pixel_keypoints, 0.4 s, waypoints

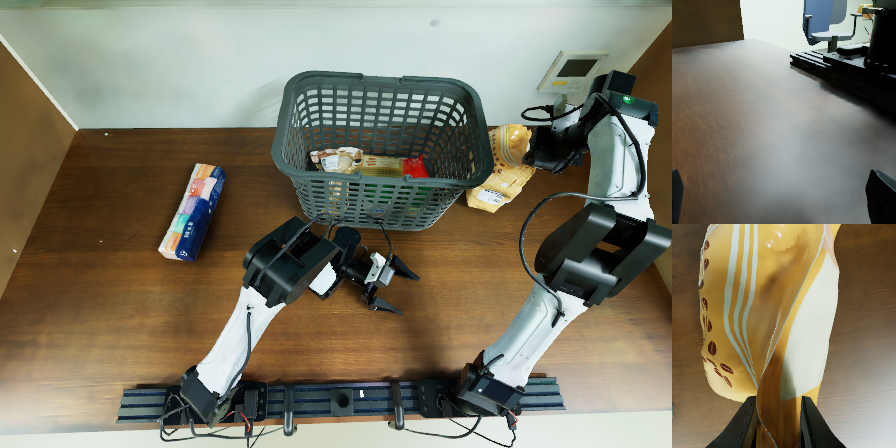R 446 -145 776, -3 4 100, 99 17 2, 23. L 163 163 784, 88 44 -17, -47 76 -44, 88. Camera 802, 2 -48 -88

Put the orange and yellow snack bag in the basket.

R738374472695392477704393477 L524570500560638498580574502
